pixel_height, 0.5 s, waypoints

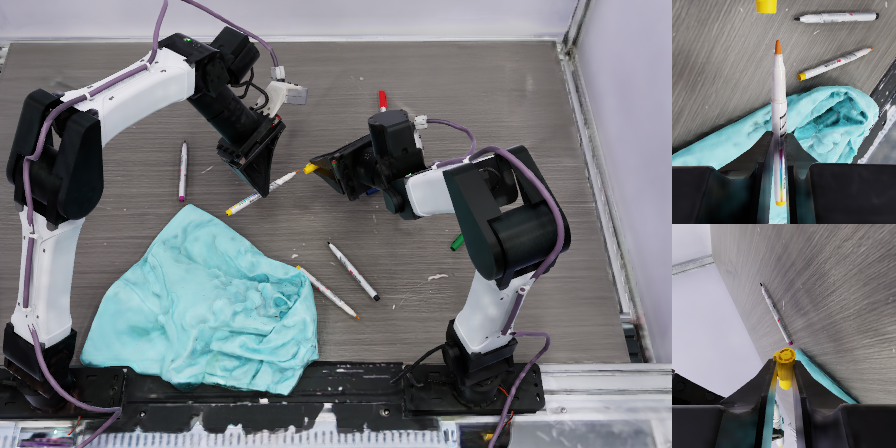R -23 965 771, -51 52 68, 31 85 -42, 13. L -113 948 717, 56 81 -17, 53 -50 -68, 9. Camera 1070, 0 83 56, 100 0 0

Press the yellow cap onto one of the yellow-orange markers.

R322163108501500500487 L264186118499501501491
